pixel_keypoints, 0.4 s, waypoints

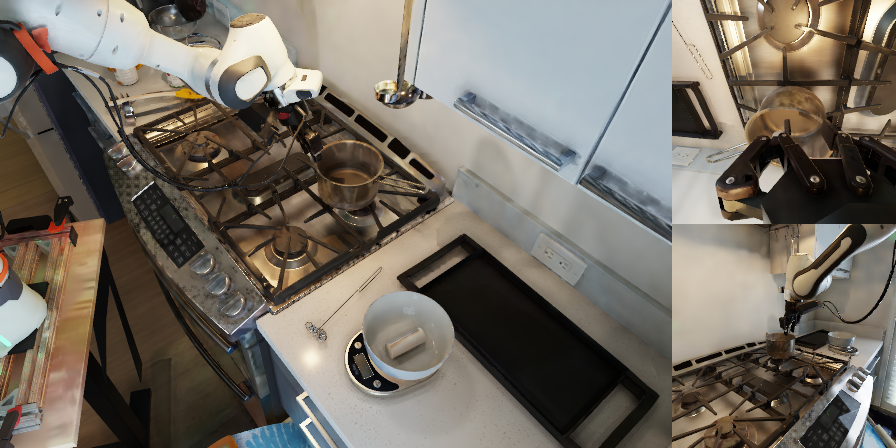R -56 -168 1146, 32 62 72, -54 -51 67, 45. Camera 940, 1 -67 -74

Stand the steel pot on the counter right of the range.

R469299564494363557484351554
